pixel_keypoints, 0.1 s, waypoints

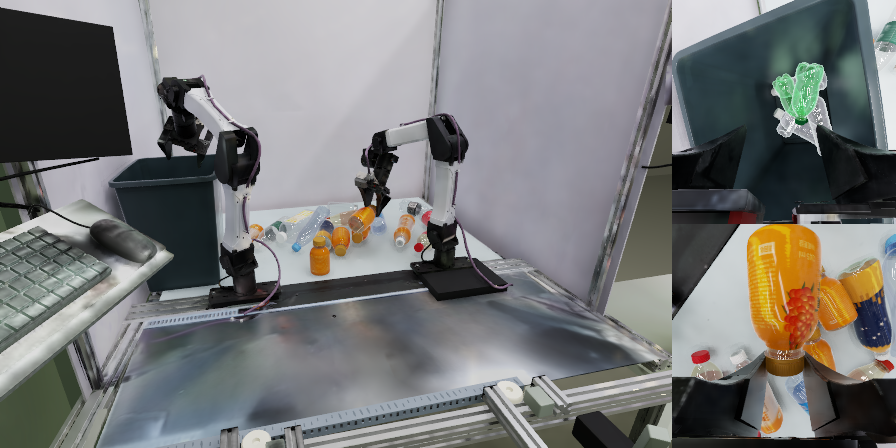R 125 -43 1339, -34 94 0, -83 -30 48, 39. L -459 -199 1181, -23 43 87, 96 26 13, 86. Camera 608, -2 -93 -37

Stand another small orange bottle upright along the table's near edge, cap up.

R546434469539486495534484478 L346365499370411500332395500
